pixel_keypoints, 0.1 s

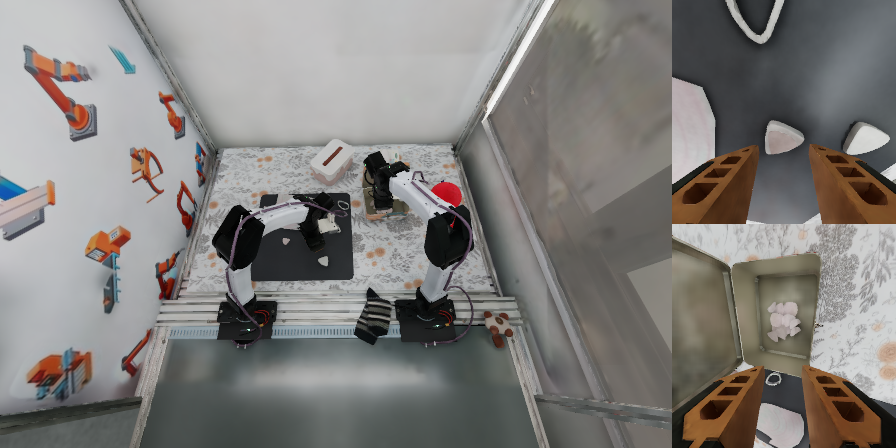R 169 -90 981, 11 17 98, 10 98 -19, 34. L -88 67 1021, 1 49 87, 46 77 -43, 48. Camera 954, -2 -48 -88

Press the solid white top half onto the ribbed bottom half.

R547449500544455499546472501 L479512454486548455479521463
